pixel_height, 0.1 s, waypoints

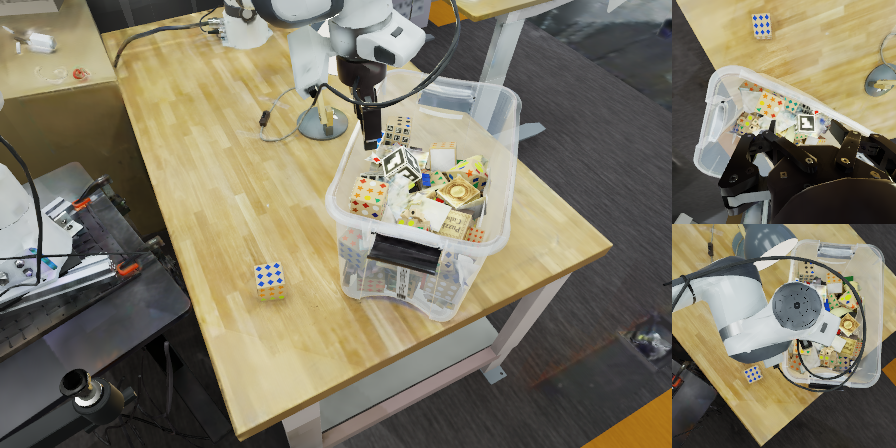R 49 499 612, 9 99 7, -15 -5 99, 88. Camera 831, 0 78 63, 100 0 0

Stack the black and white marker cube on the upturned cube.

R396123314510509499500
